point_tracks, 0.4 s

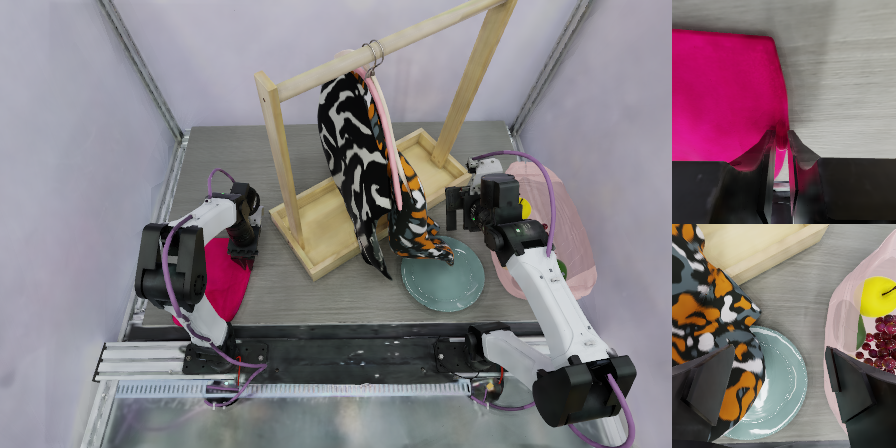R 318 -29 874, 5 -36 93, 99 -11 -9, 86. L -241 109 1015, 1 48 88, 100 5 -4, 9. Camera 947, -2 -50 -87
0: (486.5, 231.0, 0.762)
1: (447.0, 214.3, 0.879)
2: (492.7, 209.3, 0.869)
10: (238.1, 244.7, 0.910)
11: (253.8, 263.9, 1.014)
12: (243.5, 263.4, 1.016)

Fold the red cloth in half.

0: (486.5, 231.0, 0.762)
1: (447.0, 214.2, 0.879)
2: (492.7, 209.2, 0.869)
10: (238.1, 247.7, 0.911)
11: (252.0, 267.8, 1.014)
12: (244.8, 267.4, 1.015)
